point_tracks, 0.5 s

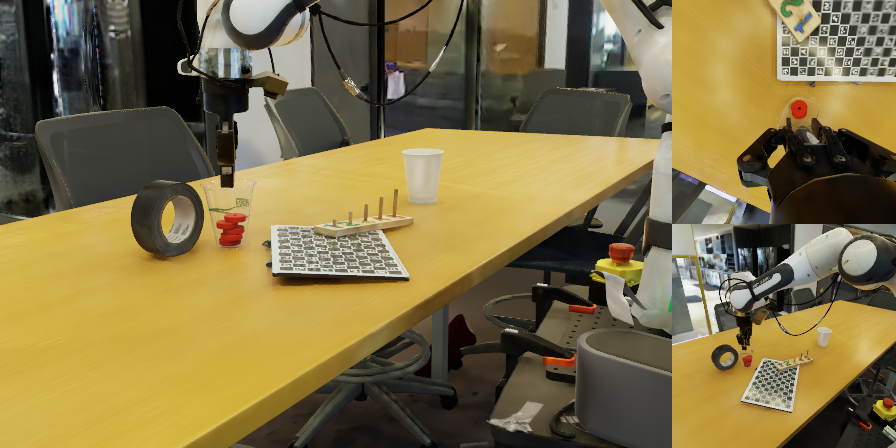R -183 -77 1349, -1 97 26, 10 26 -96, 41. Camera 349, -2 -97 -23
0: (226.0, 107.6, 1.318)
1: (228.7, 175.0, 1.379)
2: (227.5, 182.2, 1.320)

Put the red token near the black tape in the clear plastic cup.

0: (274.1, 88.6, 1.293)
1: (275.7, 157.1, 1.371)
2: (277.0, 166.6, 1.270)
